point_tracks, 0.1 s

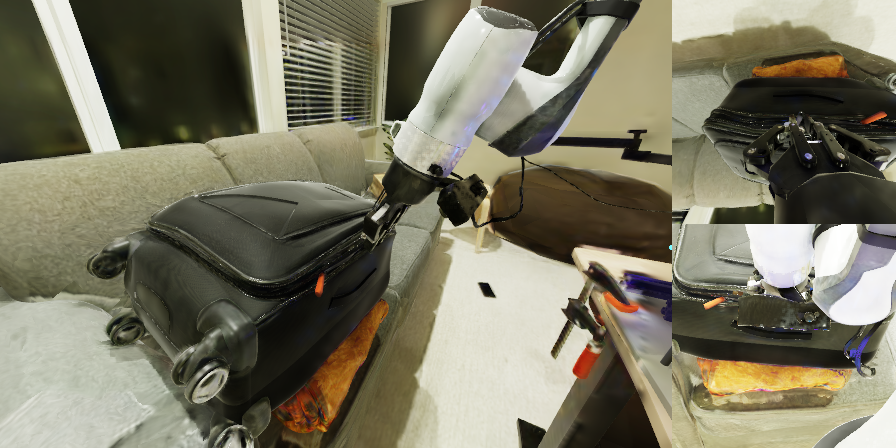R 69 32 479, -32 72 61, -62 33 -71, 22. Camera 579, -2 -91 -42
0: (404.0, 189.3, 0.405)
1: (378.5, 236.8, 0.494)
2: (367.0, 245.2, 0.464)

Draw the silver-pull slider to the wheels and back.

0: (411.1, 189.1, 0.424)
1: (380.3, 234.6, 0.507)
2: (375.1, 238.4, 0.493)
